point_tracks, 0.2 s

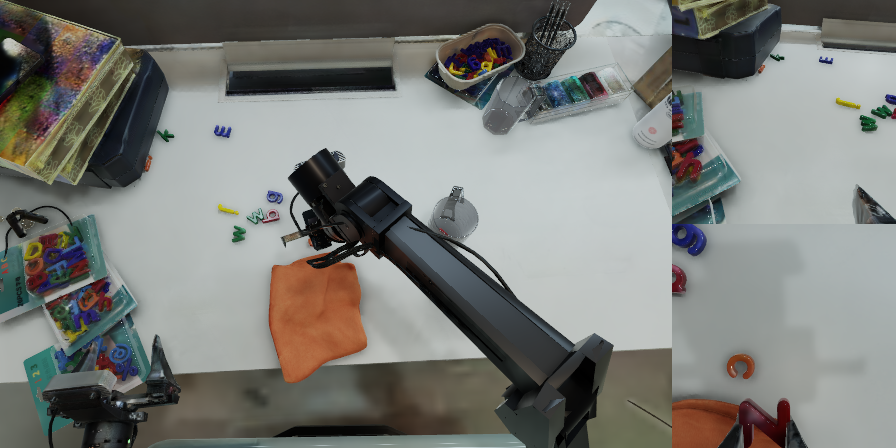R -7 -2 702, -13 1 99, 94 -33 13, 21. L -302 177 616, -9 -83 55, 99 -10 1, 88. Camera 755, 0 -37 -93
0: (342.6, 221.7, 0.583)
1: (320.0, 226.6, 0.700)
2: (343.3, 218.5, 0.705)
10: (108.1, 440.5, 0.550)
11: (162.5, 343.7, 0.616)
12: (87.0, 351.5, 0.615)

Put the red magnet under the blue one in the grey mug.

0: (367.9, 214.2, 0.574)
1: (343.4, 225.1, 0.691)
2: (364.1, 217.7, 0.696)
10: (108.0, 440.5, 0.550)
11: (162.4, 343.6, 0.616)
12: (86.9, 351.5, 0.615)
